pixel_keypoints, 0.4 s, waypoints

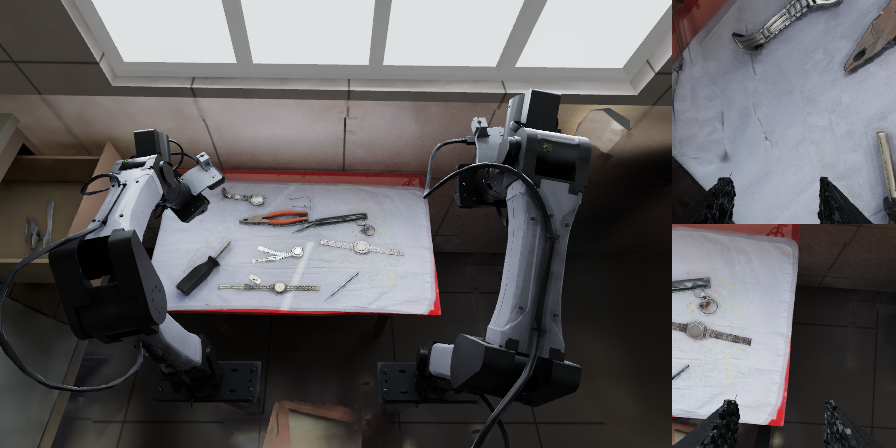R 239 -55 667, -3 8 100, 100 -2 3, 43. L -325 -47 872, 5 14 99, 69 71 -13, 43. Camera 856, 1 -51 -86

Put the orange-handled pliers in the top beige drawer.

R664435500613455500651454500 L386431557414483531408444551
